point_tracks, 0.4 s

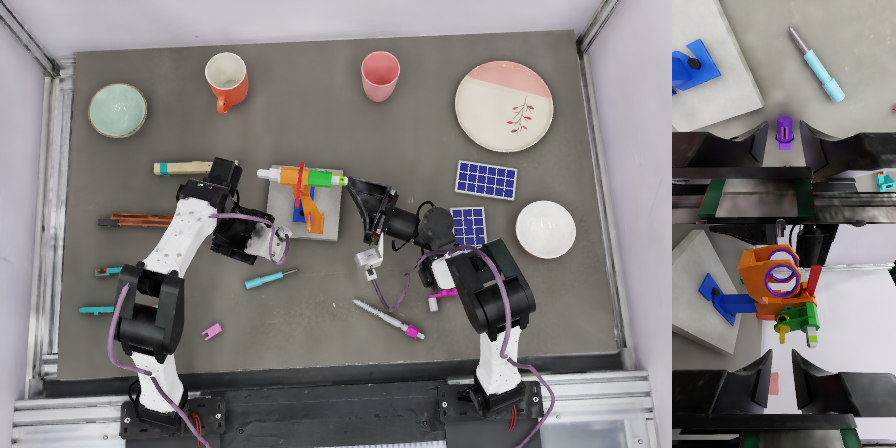R 31 -70 1376, -94 -34 8, 3 -28 -96, 29. L -184 34 1457, 40 38 84, -39 89 -22, 49. Camera 1441, 0 -26 -97
0: (411.1, 209.1, 1.367)
1: (351.4, 191.8, 1.399)
2: (352.6, 183.4, 1.353)
10: (213.5, 218.4, 1.356)
11: (238.3, 256.5, 1.449)
12: (252.6, 225.7, 1.464)

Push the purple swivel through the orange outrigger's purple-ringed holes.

0: (411.1, 209.1, 1.367)
1: (351.4, 191.9, 1.400)
2: (352.6, 183.3, 1.353)
10: (213.9, 218.7, 1.360)
11: (238.3, 257.4, 1.452)
12: (252.8, 226.4, 1.468)
